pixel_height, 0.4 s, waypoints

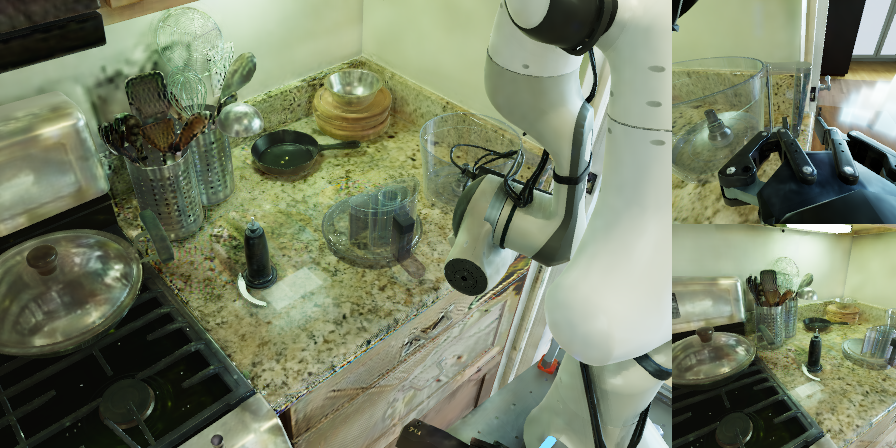R 370 722 882, 53 24 82, 83 7 -55, 42. Camera 797, 0 66 75, 100 0 0

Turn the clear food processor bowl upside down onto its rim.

R535192062500501500501
